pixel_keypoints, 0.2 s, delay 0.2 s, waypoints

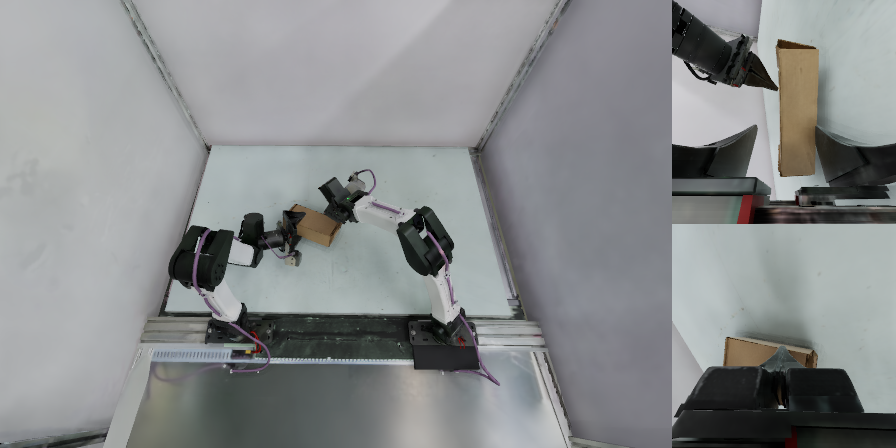R -14 -37 1083, -11 -11 99, 84 53 16, 0. L -118 7 1050, 88 -18 44, -15 78 61, 88. Camera 985, -1 -50 -87

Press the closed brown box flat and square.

R500489498494483498498488498 L431514498464524501467485494
